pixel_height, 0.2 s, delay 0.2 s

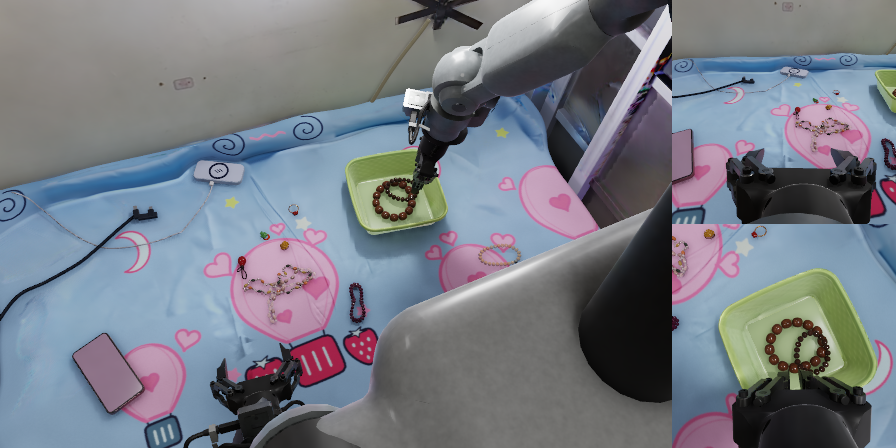R 157 968 694, -14 99 2, 19 1 98, 14. L -131 912 330, -21 57 79, 96 -1 27, 89. Camera 1041, 0 85 53, 100 0 0

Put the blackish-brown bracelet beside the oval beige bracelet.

R411187068501501500499
